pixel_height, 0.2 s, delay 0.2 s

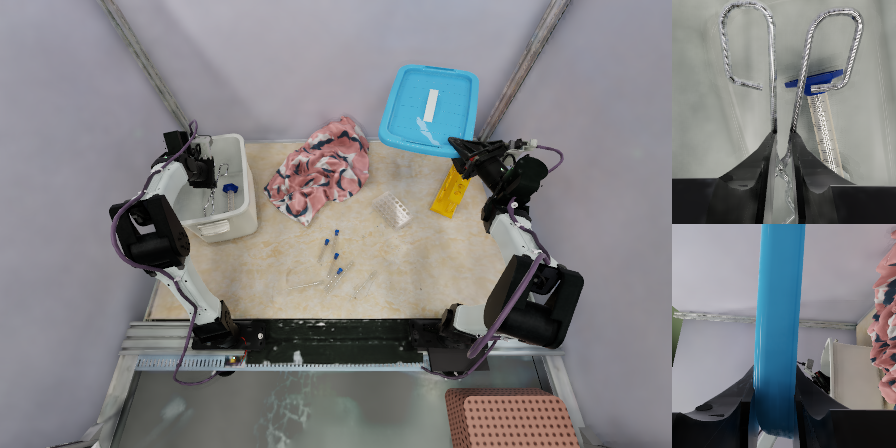R 276 528 517, -41 -8 91, -2 100 8, 17. L -441 748 577, -5 80 59, 100 6 0, 10. Camera 859, -3 87 48, 100 3 0

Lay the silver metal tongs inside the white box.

R453144331500500500483 L215189071496489494490
